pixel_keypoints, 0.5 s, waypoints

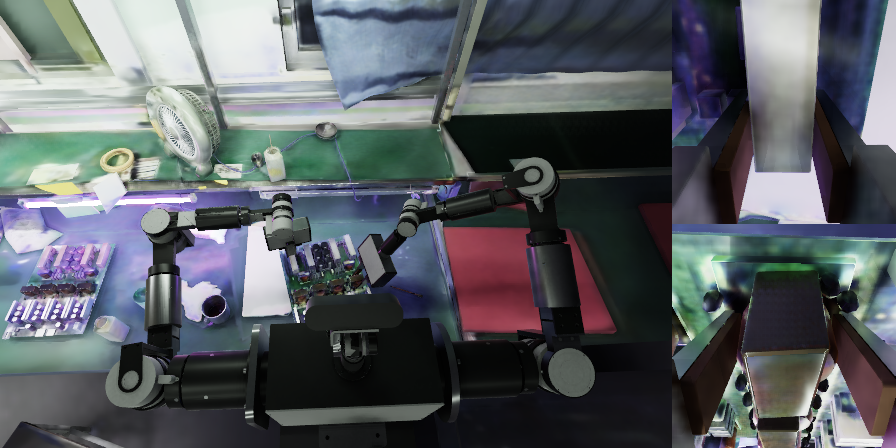R 71 185 1229, -43 60 67, 28 80 -53, 37. L -154 100 1285, -1 56 83, -96 22 -17, 19. Camera 1245, -1 -55 -83

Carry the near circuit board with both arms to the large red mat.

R592539514574572502578578519 L492535488499576465504571466
